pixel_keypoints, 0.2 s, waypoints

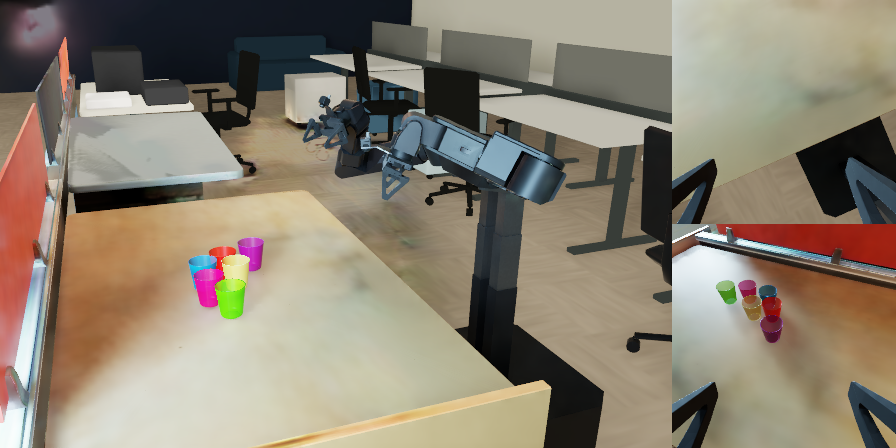R -61 -255 2009, -65 66 -38, -67 -27 69, 100. L 125 -87 1596, -35 87 35, 8 -34 94, 99. Base. Camera 783, 0 -94 -34

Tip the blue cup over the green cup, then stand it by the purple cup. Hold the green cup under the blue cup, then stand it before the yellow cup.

R505343500492383502469373498 L569382500 B510500500
